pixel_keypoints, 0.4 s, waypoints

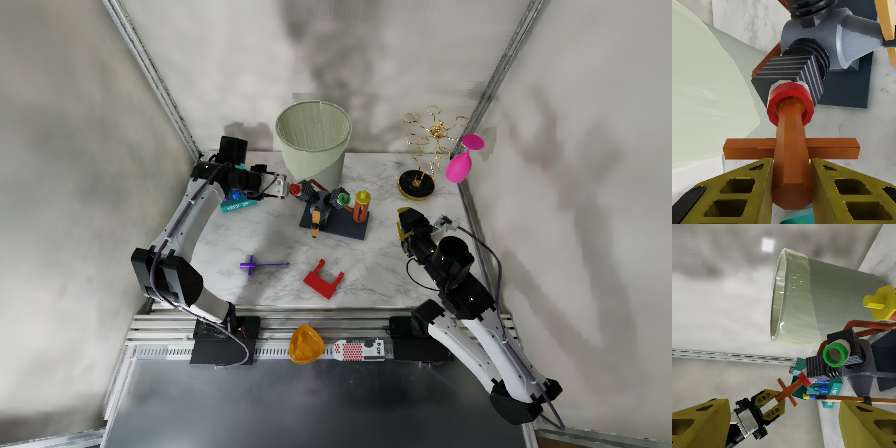R 169 -16 738, -41 -72 56, 19 54 82, 54. L -176 -115 863, 54 1 84, -11 99 6, 17. Camera 952, 2 -51 -86

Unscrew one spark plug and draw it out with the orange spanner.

R591544500564477496564503505 L415438513443449514447441510
